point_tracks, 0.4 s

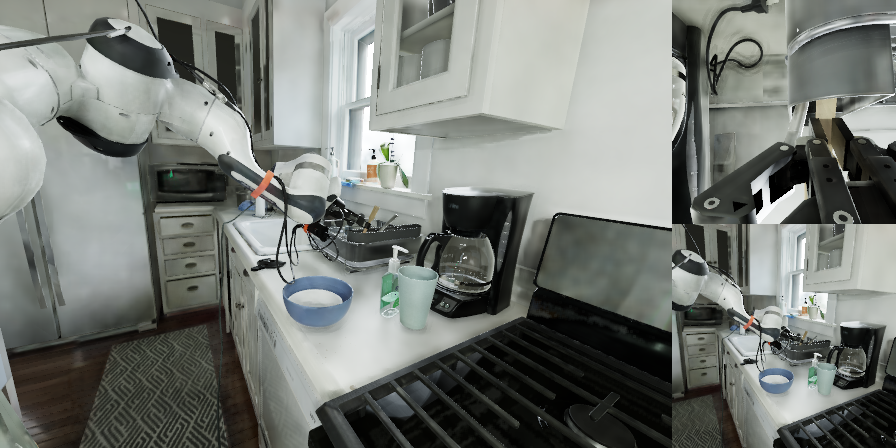R 95 3 902, 78 39 50, -44 -23 87, 13. Camera 365, 4 -98 -21
0: (336.5, 209.6, 0.842)
1: (367.8, 226.0, 0.887)
2: (362.4, 223.7, 0.916)

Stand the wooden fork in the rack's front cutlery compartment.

0: (334.5, 210.7, 0.847)
1: (364.2, 226.5, 0.900)
2: (360.9, 225.1, 0.917)
